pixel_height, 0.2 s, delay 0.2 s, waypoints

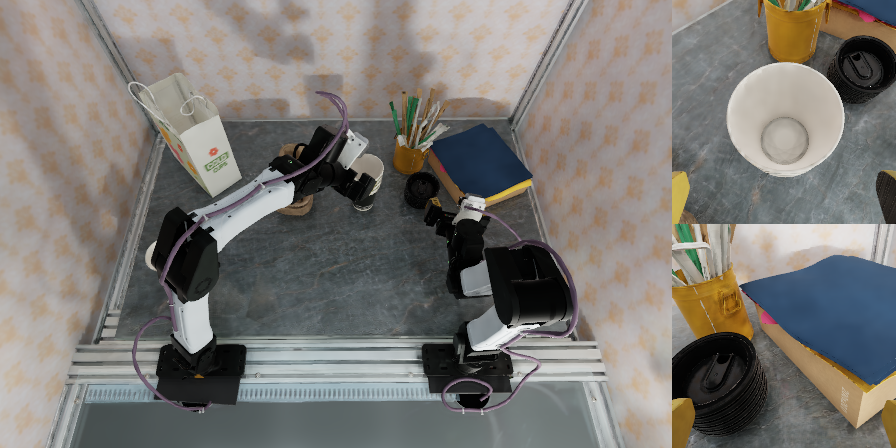R 294 868 540, 12 24 96, 98 14 -16, 93. L 33 775 578, 48 69 55, 75 0 -66, 92. Camera 970, -1 87 49, 100 1 0

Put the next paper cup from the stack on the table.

R455205103 L358173168501500500501
